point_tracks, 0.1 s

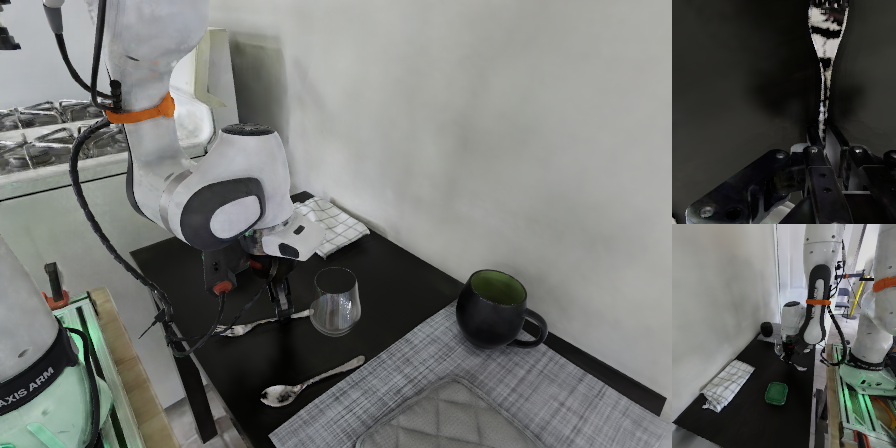R -94 164 653, 6 84 54, -31 -50 81, 8. Camera 495, 1 -85 -52
0: (273.9, 262.8, 0.588)
1: (285.4, 320.2, 0.642)
2: (282.4, 309.3, 0.665)

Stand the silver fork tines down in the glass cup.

0: (279.8, 230.8, 0.580)
1: (290.5, 290.2, 0.637)
2: (288.1, 283.0, 0.653)
